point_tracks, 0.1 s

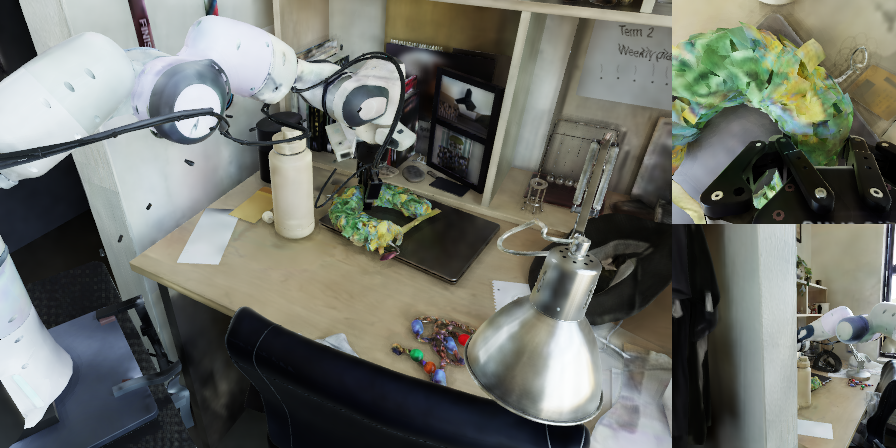R 69 -58 1198, -11 82 57, -18 -58 80, 48. Camera 683, 0 -81 -58
0: (371.4, 155.9, 1.130)
1: (367.5, 207.8, 1.171)
2: (361.1, 192.7, 1.225)

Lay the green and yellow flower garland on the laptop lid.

0: (373.6, 156.4, 1.127)
1: (367.2, 204.0, 1.182)
2: (364.6, 197.8, 1.205)
